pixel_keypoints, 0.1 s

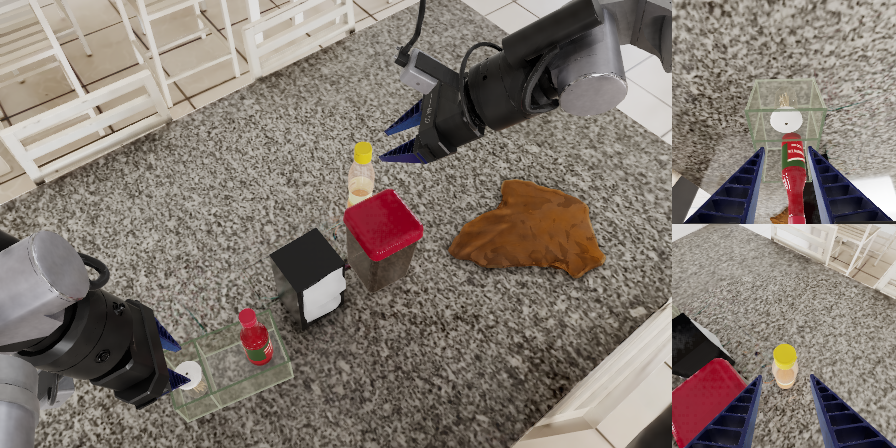R 76 -118 758, -75 22 63, 21 -82 54, 50. L -204 182 668, 22 45 87, -40 -77 50, 45. Camera 770, 0 -55 -84

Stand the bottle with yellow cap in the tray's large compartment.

R605349524531417520539362523 L286684488330662505351775473
